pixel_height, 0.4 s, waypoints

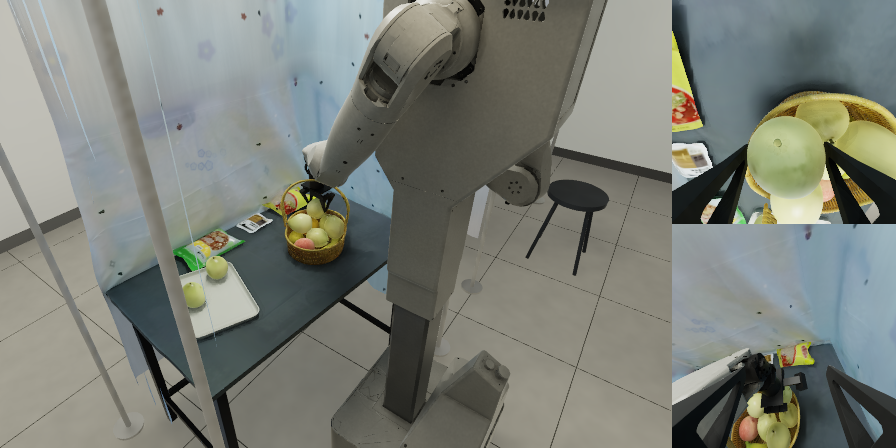R 49 596 1455, -74 34 57, 67 31 68, 89. L -71 891 1425, 1 100 0, 76 -1 -66, 77. Base. Camera 1003, 0 56 83, 100 0 0

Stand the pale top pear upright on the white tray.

R350130407 L313199139502491497493 B500500500
